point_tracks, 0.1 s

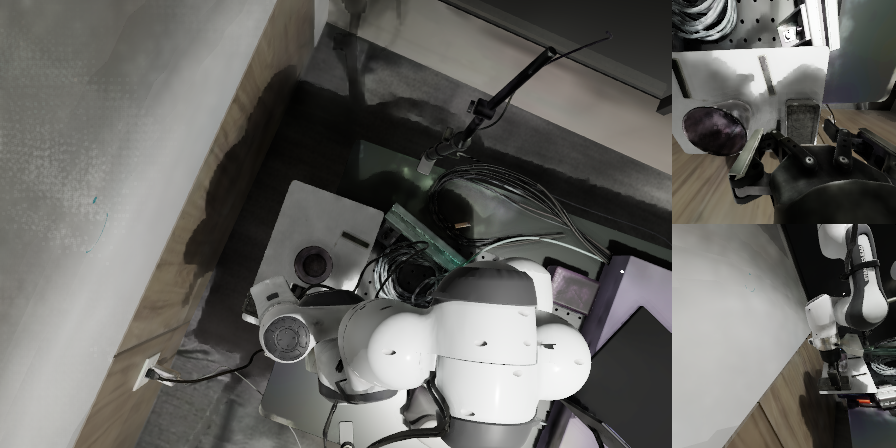R -99 183 1462, -8 3 100, -37 93 -5, 76. Camera 1545, 0 -5 -100
0: (286.3, 323.3, 1.342)
1: (294.8, 294.3, 1.464)
2: (276.7, 339.6, 1.459)

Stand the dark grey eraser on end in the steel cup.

0: (282.7, 321.3, 1.345)
1: (291.7, 292.3, 1.467)
2: (273.6, 337.4, 1.463)
